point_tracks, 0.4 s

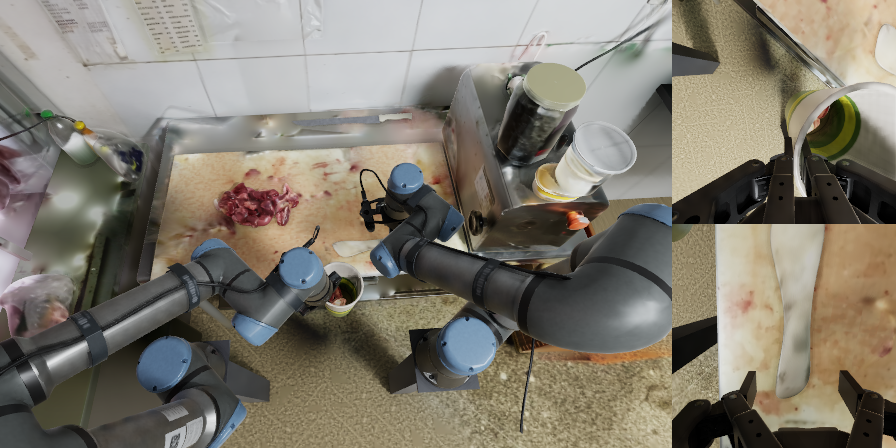R 163 36 1104, 1 46 89, -15 -88 45, 75. L -32 192 949, 10 37 92, 72 -67 19, 8. Camera 1058, -1 -46 -89
0: (395.9, 216.9, 0.997)
1: (394.1, 250.6, 1.083)
2: (387.3, 222.0, 1.126)
10: (316.4, 289.3, 0.839)
11: (327.4, 295.3, 0.952)
12: (319.5, 303.1, 0.946)

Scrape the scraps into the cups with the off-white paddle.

0: (395.8, 216.9, 0.997)
1: (394.1, 250.6, 1.083)
2: (387.2, 221.9, 1.126)
10: (312.5, 286.3, 0.817)
11: (323.1, 294.0, 0.930)
12: (317.3, 299.6, 0.926)
